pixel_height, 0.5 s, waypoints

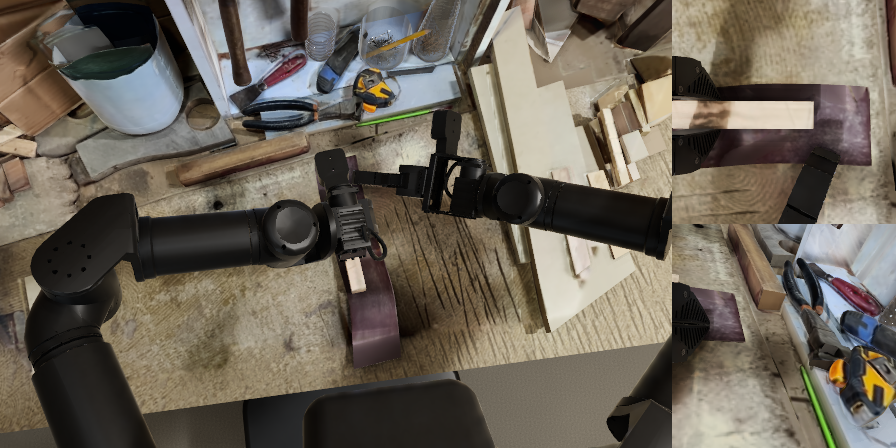R 44 977 359, -71 63 30, 69 71 14, 0. L 22 963 235, -1 100 6, 98 0 21, 26. Camera 993, 0 96 26, 100 0 0

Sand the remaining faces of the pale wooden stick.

R359180013499500499501 L344224027501499500474
